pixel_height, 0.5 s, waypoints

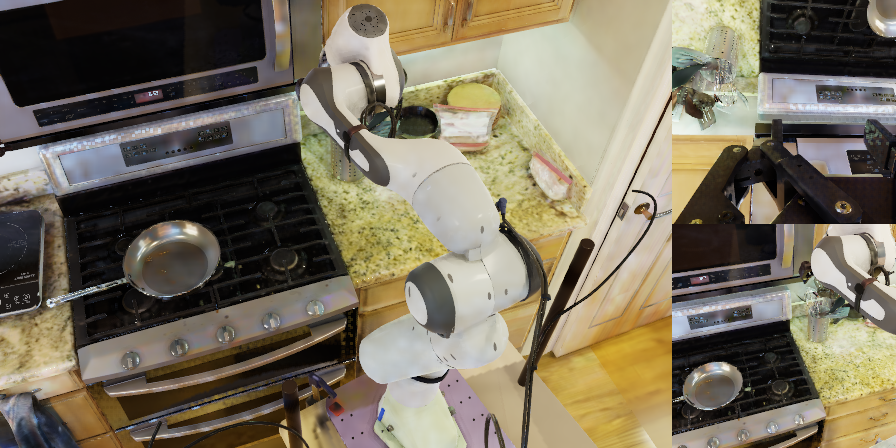R -31 919 1139, -25 84 48, -92 -4 -40, 69. Camera 1556, 0 76 65, 100 0 0

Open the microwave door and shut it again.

R288017785531511507490
